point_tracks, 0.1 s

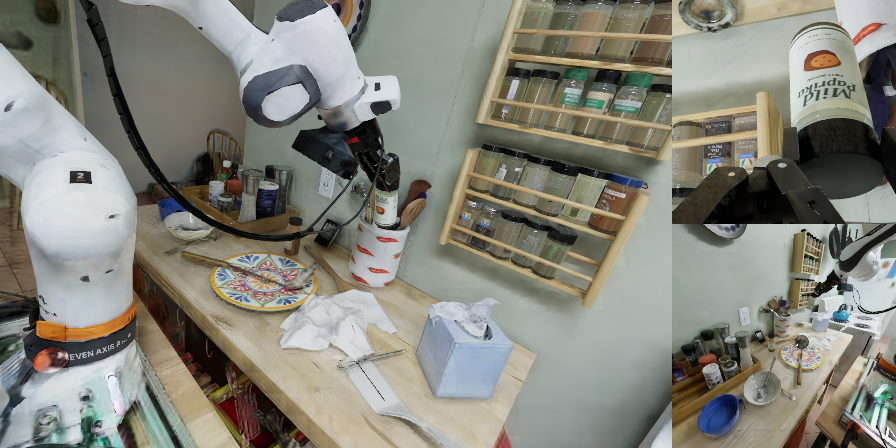R 92 -86 701, 40 57 72, -58 -45 68, 46. Camera 503, 18 -91 -37
0: (360.8, 136.4, 0.615)
1: (393.3, 187.4, 0.678)
2: (371.2, 175.5, 0.723)

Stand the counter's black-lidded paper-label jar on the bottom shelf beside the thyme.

0: (382.2, 138.7, 0.600)
1: (410.2, 184.9, 0.675)
2: (395.8, 177.2, 0.702)
